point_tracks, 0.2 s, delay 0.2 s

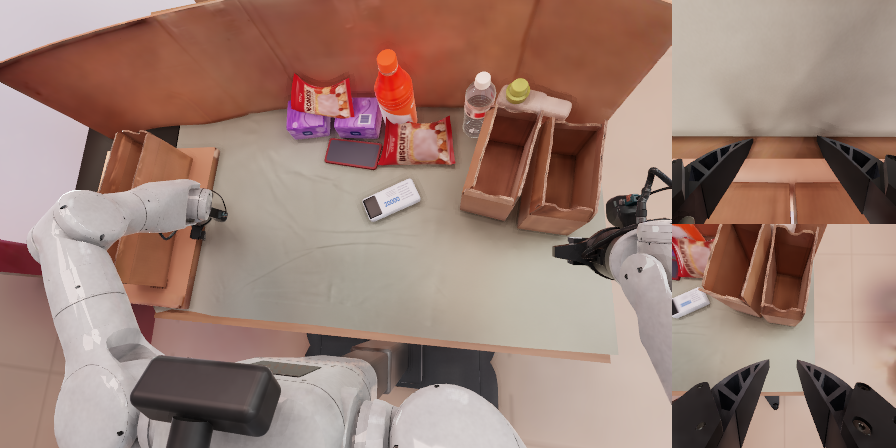R 413 45 598, 29 -3 96, 96 0 -29, 33. L -408 -14 1151, -19 15 97, -12 98 -17, 89. Camera 978, -28 -22 -93
0: (626.0, 261.4, 0.483)
1: (572.9, 251.4, 0.606)
2: (611.2, 252.1, 0.590)
10: (198.1, 212.4, 1.034)
11: (201.5, 236.6, 1.141)
12: (207.9, 202.3, 1.160)

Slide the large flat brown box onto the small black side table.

0: (625.9, 261.4, 0.483)
1: (572.8, 251.4, 0.606)
2: (611.2, 252.1, 0.590)
10: (173.2, 207.8, 1.069)
11: (175.6, 232.4, 1.172)
12: (180.8, 199.0, 1.193)
